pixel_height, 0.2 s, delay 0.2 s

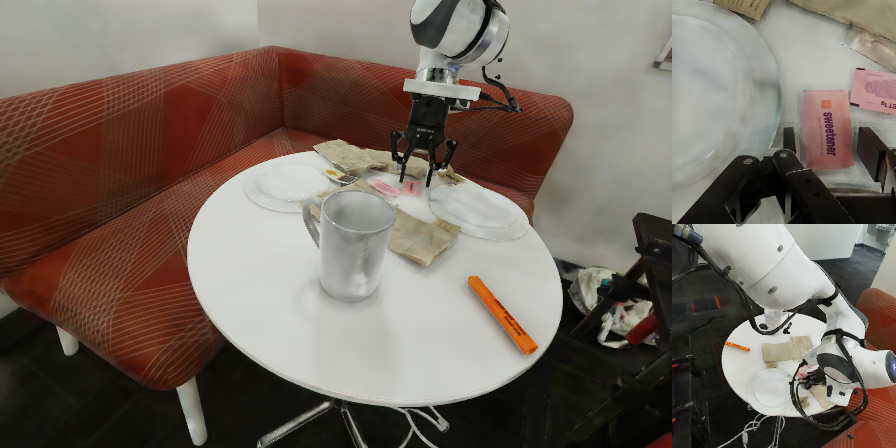R 193 327 598, -13 81 -57, -96 3 27, 50. Camera 341, 5 60 80, 100 -8 0

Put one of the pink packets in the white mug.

R414182010501498502488
